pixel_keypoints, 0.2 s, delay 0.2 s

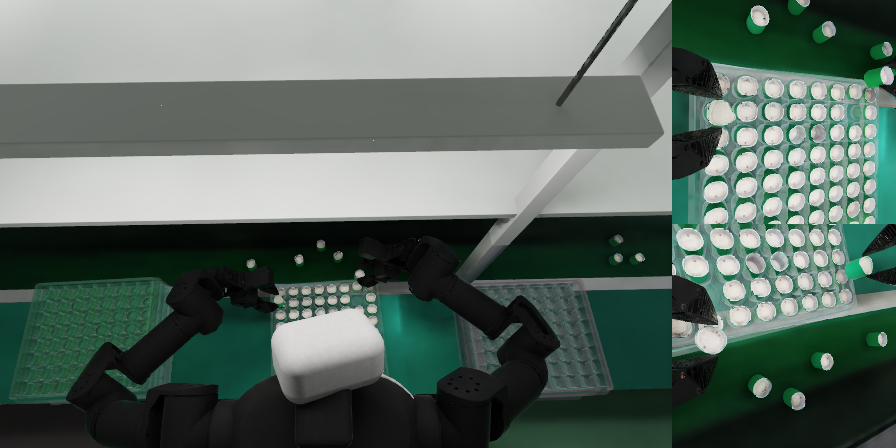R 75 153 1290, -50 28 82, 16 -90 41, 30. L -178 223 1258, 50 33 80, 7 91 -42, 30. Camera 1334, 0 -41 -91

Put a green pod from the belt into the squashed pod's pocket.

R548574493523597493525578489 L394603503422625504422605501
